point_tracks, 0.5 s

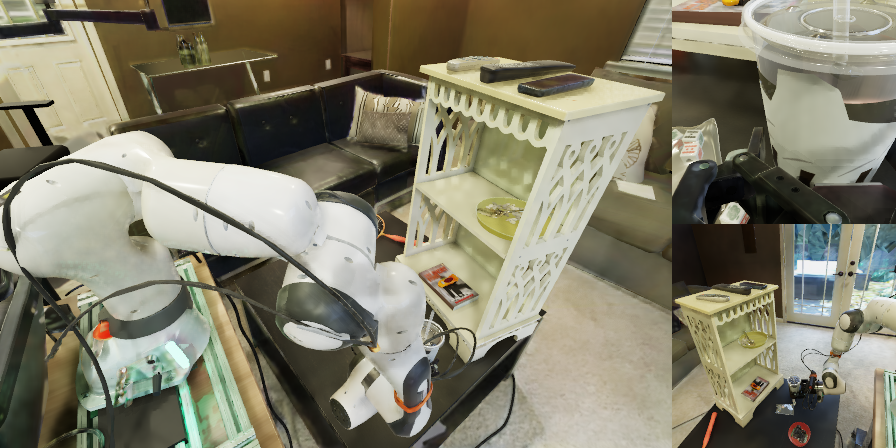R 253 360 934, 71 -14 69, 67 43 -61, 81. Camera 912, -2 -81 -59
0: (400.1, 368.5, 0.852)
1: (410.1, 338.5, 0.965)
2: (439.7, 362.2, 0.904)

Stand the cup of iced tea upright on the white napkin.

0: (400.3, 368.3, 0.851)
1: (417.1, 344.0, 0.949)
2: (431.8, 355.5, 0.919)
